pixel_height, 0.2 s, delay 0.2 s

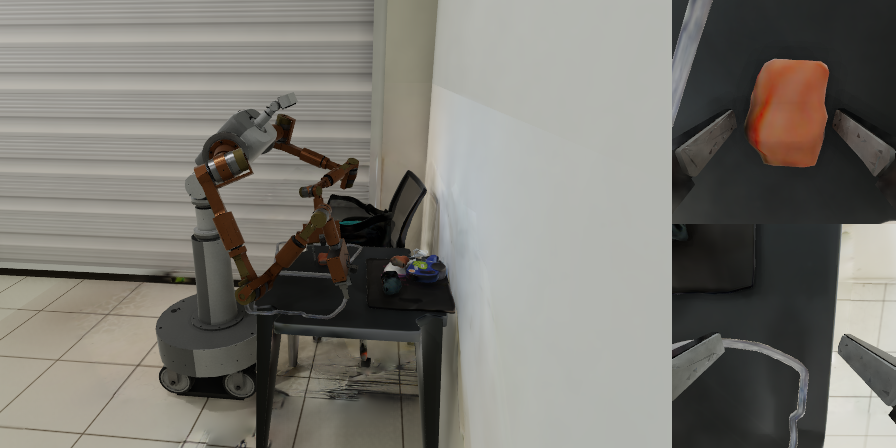R 39 710 1316, 27 96 -2, -11 1 -99, 84. L -51 780 1734, 10 96 -25, -99 7 -12, 74. Camera 809, 0 34 94, 100 0 0

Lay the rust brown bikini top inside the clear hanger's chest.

R348288099500500500500 L324255035500500500510
